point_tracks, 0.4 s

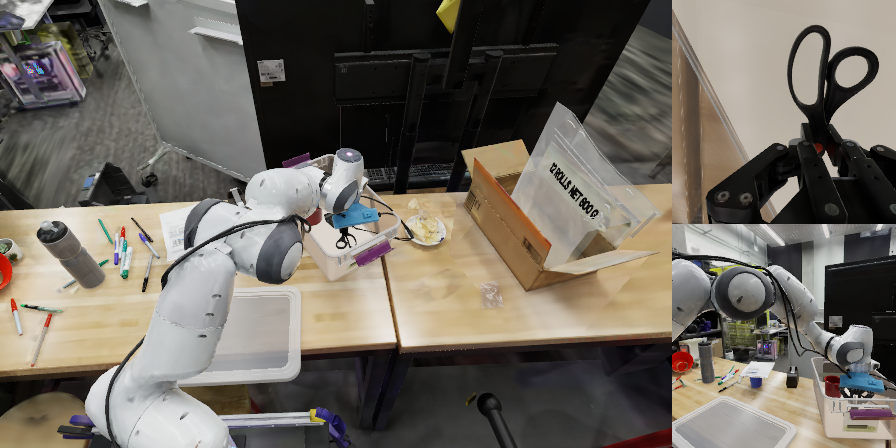R 26 17 1263, -2 60 80, -97 17 -16, 18. Camera 976, 1 -66 -75
0: (345.1, 206.4, 1.168)
1: (349.0, 228.0, 1.266)
2: (338.1, 229.9, 1.260)

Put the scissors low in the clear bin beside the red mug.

0: (345.5, 207.0, 1.171)
1: (352.5, 227.2, 1.273)
2: (334.1, 230.6, 1.262)
